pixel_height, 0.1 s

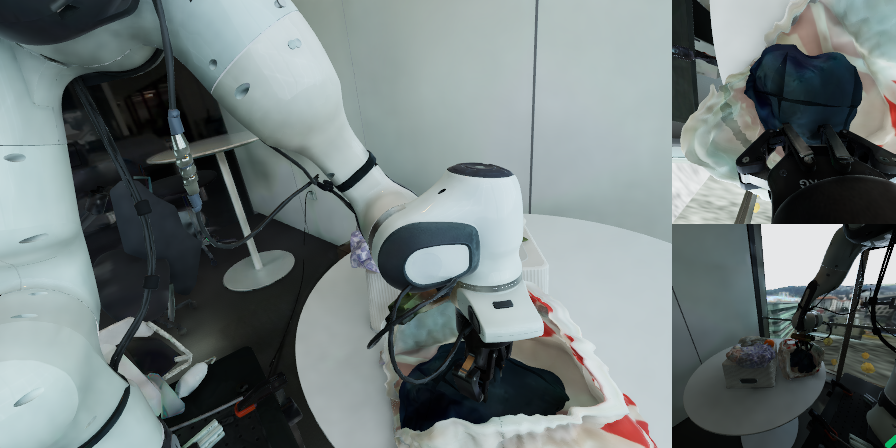R 138 466 354, -2 100 -3, 73 3 68, 44. Camera 556, -8 40 92, 98 20 0

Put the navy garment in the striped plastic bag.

R486395088503501498540
